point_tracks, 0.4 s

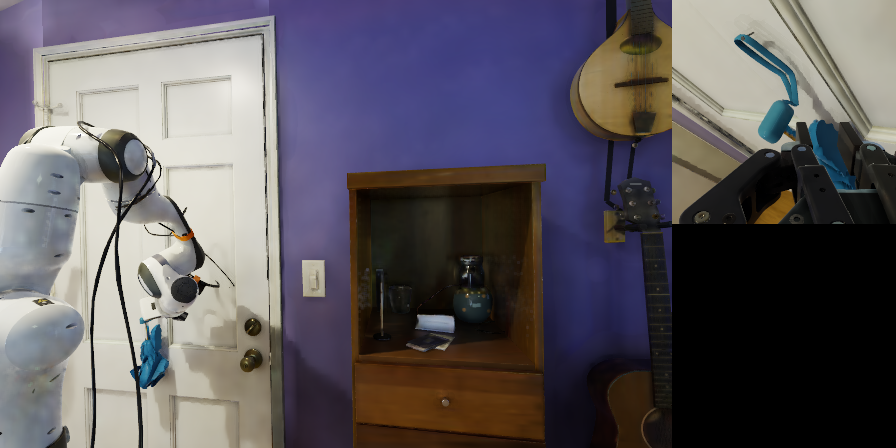R -597 309 1135, -55 39 74, 79 54 30, 26. Camera -97, -2 -100 -1
0: (170.0, 306.0, 1.046)
1: (157.6, 309.9, 1.128)
2: (170.2, 316.0, 1.142)

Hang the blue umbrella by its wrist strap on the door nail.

done
